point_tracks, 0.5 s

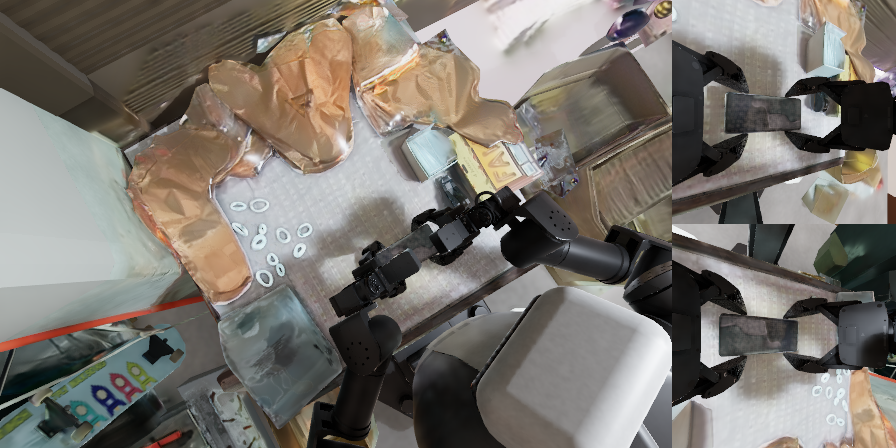R 216 53 956, -40 34 85, -52 -85 9, 79. L 144 96 955, 45 -18 88, 52 85 -9, 78. Camera 1021, -1 -10 -99
0: (452.6, 229.3, 0.854)
1: (432.0, 261.6, 0.952)
2: (410.7, 228.3, 0.961)
10: (376.0, 276.5, 0.850)
11: (403.2, 278.7, 0.950)
12: (382.4, 245.5, 0.959)

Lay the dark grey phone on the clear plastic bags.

0: (452.6, 229.1, 0.853)
1: (433.3, 263.6, 0.951)
2: (409.2, 225.8, 0.961)
10: (376.5, 277.3, 0.850)
11: (399.6, 273.1, 0.953)
12: (387.0, 252.9, 0.958)
